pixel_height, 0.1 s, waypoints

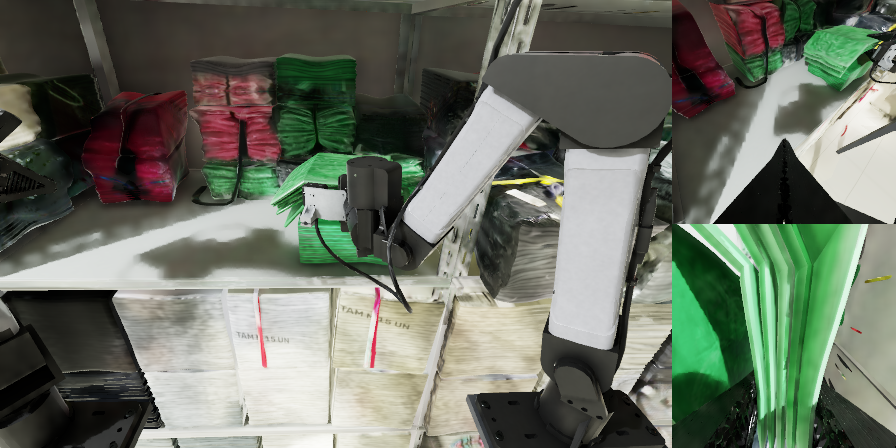R 38 256 603, -9 5 99, -3 -100 5, 38. L -441 214 483, 55 49 68, 78 -1 -63, 0. Camera 413, 1 49 87, 100 -2 0

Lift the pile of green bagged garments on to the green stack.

R372196140501489499462 L047186198499501501500
